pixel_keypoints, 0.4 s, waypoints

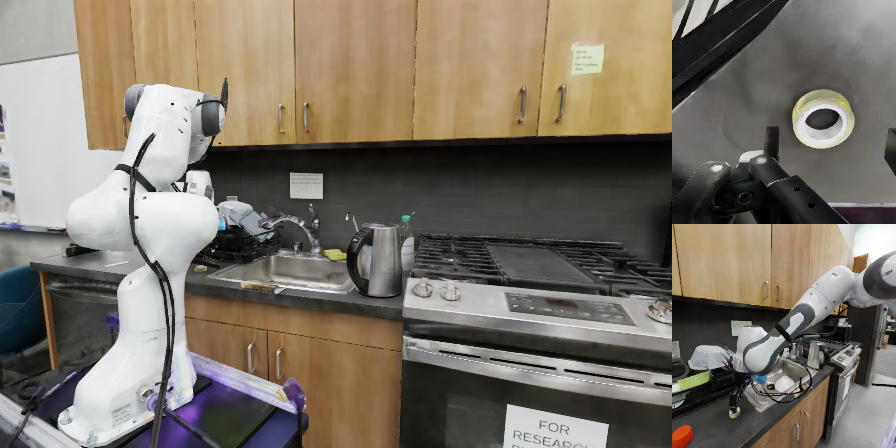R -535 131 1291, -10 94 32, -88 6 -47, 67. Camera 501, 0 -99 -14

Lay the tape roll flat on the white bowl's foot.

R365518514379556516353561512
